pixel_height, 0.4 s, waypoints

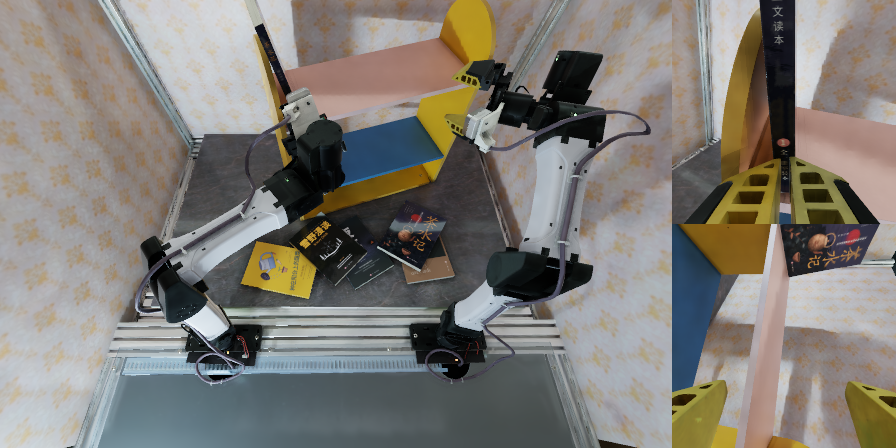R 239 386 504, -84 18 51, -14 -98 11, 82. L -80 416 493, -37 0 93, 91 -20 36, 4. Camera 854, 0 87 48, 100 0 0

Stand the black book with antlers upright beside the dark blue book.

R455098468500500499499 L297114437499500501499
